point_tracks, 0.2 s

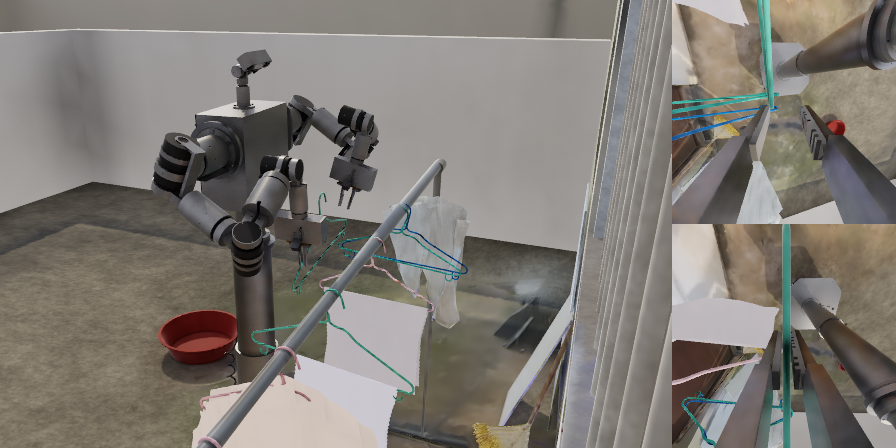R -96 111 1766, 4 89 45, -93 -13 33, 7. L 29 -68 2062, -26 90 34, -89 -36 28, 26. Camera 2125, 0 -94 -34
0: (300.5, 225.5, 1.711)
1: (307.4, 262.6, 1.761)
2: (298.9, 261.2, 1.770)
10: (353.9, 171.4, 2.021)
11: (338.6, 201.8, 2.068)
12: (350.6, 206.5, 2.055)

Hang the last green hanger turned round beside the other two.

0: (302.6, 221.0, 1.742)
1: (307.9, 257.6, 1.791)
2: (301.7, 256.7, 1.798)
